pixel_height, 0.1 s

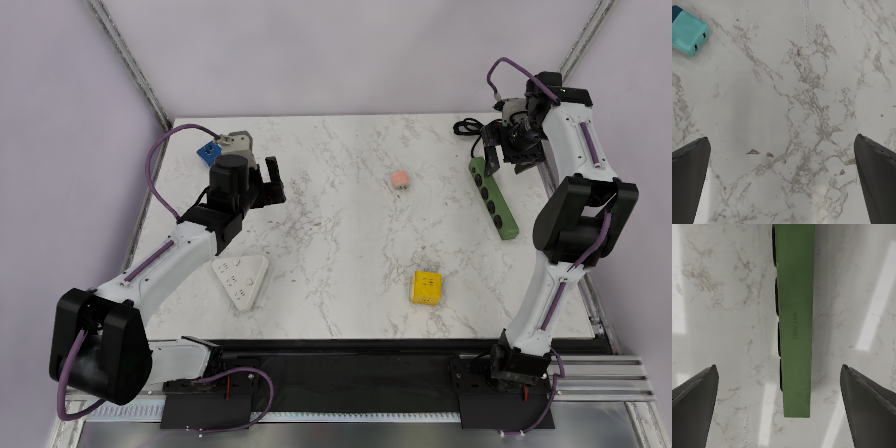R 383 720 562, -8 94 33, 99 3 15, 74. L -192 686 498, 7 49 87, 99 -15 1, 86. Camera 855, -2 87 50, 100 3 0

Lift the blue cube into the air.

R507169123490497495492 L249170176505480501500
